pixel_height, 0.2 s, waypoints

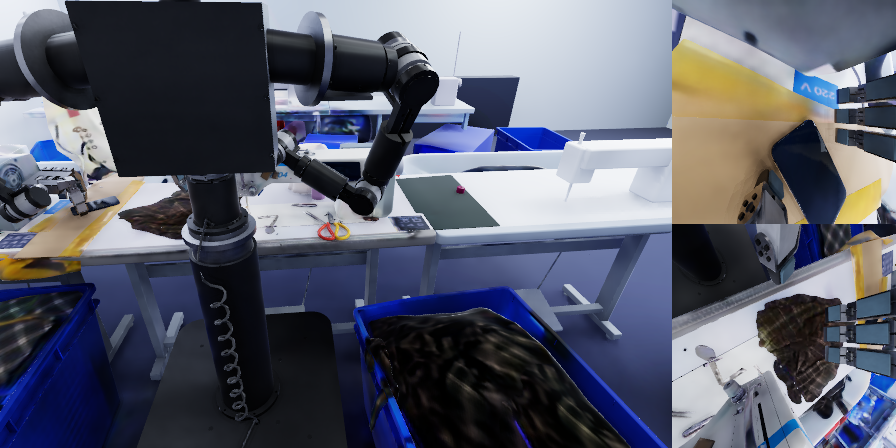R -417 457 1004, 8 99 8, 46 4 -89, 78, tips -110 -53 139, -133 -141 138, -108 -162 138, -83 -179 130. L -941 602 1188, 0 100 3, -77 -2 64, 104, tips -110 46 142, -152 165 135, -126 184 133, -100 203 125. Camera 621, 0 49 87, 100 0 0

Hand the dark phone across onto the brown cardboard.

R197193161500500499499t500500500m499499500r499499500 L077206025500500501510t500496502i492509495m492510496r492510495
